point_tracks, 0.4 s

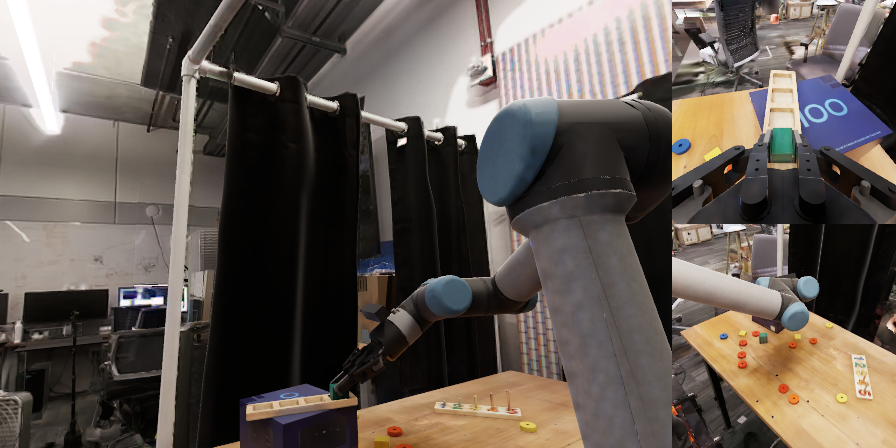R 12 324 755, -76 58 -30, -27 15 95, 22. Camera 369, -5 -99 15
0: (384.5, 343.7, 0.792)
1: (344.9, 386.2, 0.735)
2: (339.1, 380.8, 0.775)

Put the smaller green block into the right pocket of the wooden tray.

0: (384.6, 344.2, 0.791)
1: (346.6, 388.4, 0.723)
2: (337.5, 379.8, 0.787)
